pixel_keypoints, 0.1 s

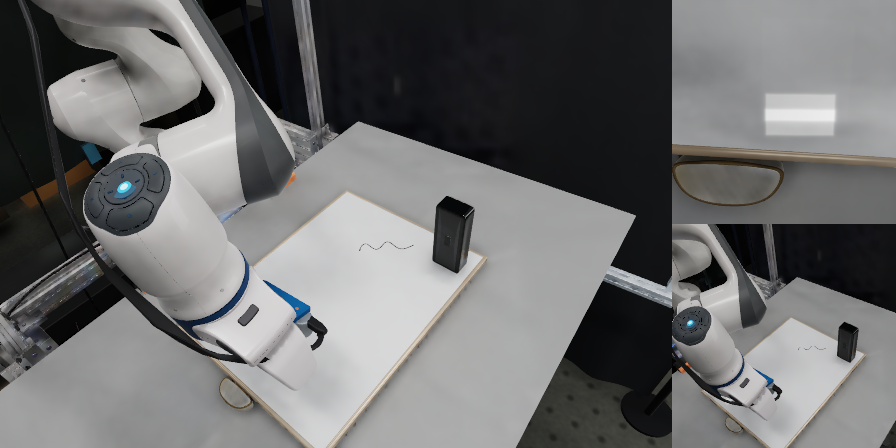R -95 149 554, 22 62 76, 76 38 -53, 79. Camera 582, -10 -72 -68

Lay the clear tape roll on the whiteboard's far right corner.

R363609509373658502427728498
